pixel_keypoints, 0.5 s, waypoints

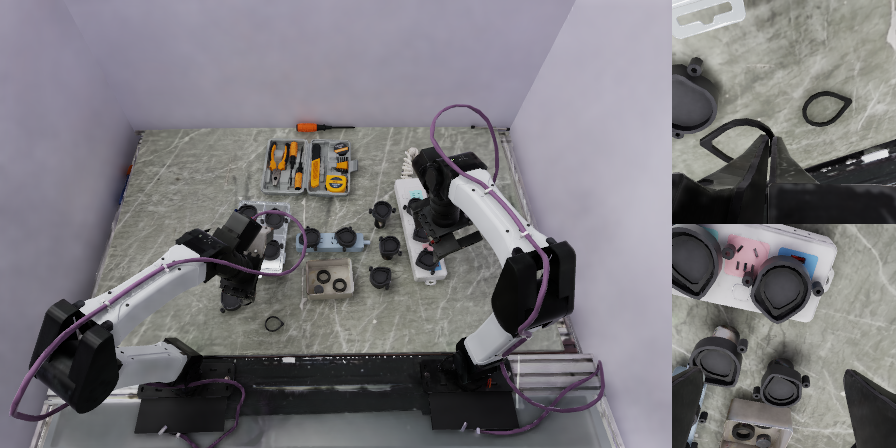R 214 37 934, 23 45 86, 33 80 -50, 88. L -190 160 928, 19 34 92, 95 18 -26, 3. Camera 953, 1 -52 -85

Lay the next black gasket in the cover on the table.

R592488500582494502606556498 L372585516406610506400605507
